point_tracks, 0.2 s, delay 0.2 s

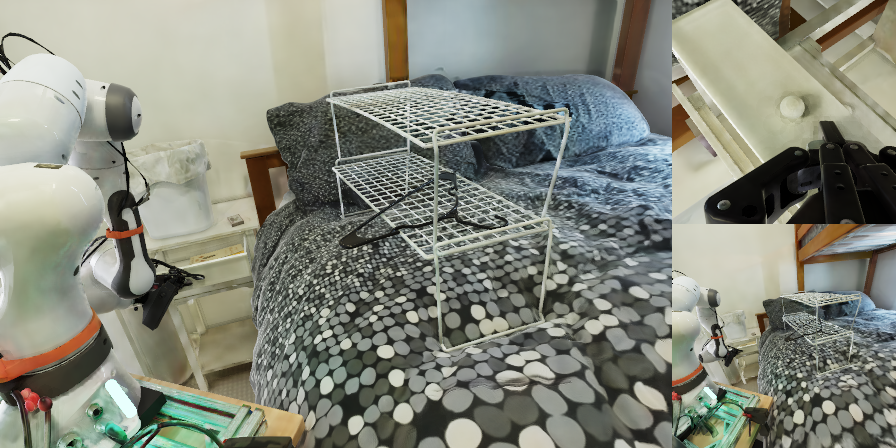R -456 179 1208, 44 1 90, -51 82 24, 0. Camera 490, -12 -90 -43
0: (153.9, 287.6, 1.100)
1: (188.9, 279.9, 1.205)
2: (186.1, 285.1, 1.210)

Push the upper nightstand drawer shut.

0: (157.1, 276.0, 1.163)
1: (189.6, 270.0, 1.269)
2: (186.8, 274.9, 1.273)
